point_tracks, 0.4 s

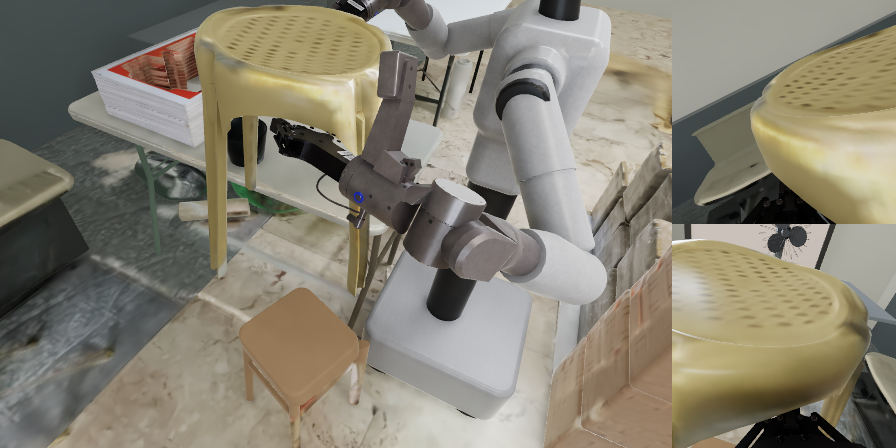R -38 -343 777, -59 70 -39, -80 -58 17, 0. L -79 -134 552, -73 -52 44, 60 -17 78, 0. Camera 1483, 5 -71 -70
0: (352.6, 13.4, 0.825)
1: (320.4, 47.2, 0.776)
2: (312.2, 41.9, 0.779)
10: (342.9, 166.4, 0.499)
11: (283.2, 125.7, 0.560)
12: (272.7, 125.4, 0.544)

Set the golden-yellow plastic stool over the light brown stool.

0: (342.2, 31.7, 0.804)
1: (309.9, 68.3, 0.754)
2: (301.3, 62.9, 0.757)
10: (336.0, 202.2, 0.488)
11: (271.0, 158.7, 0.544)
12: (260.6, 159.7, 0.528)
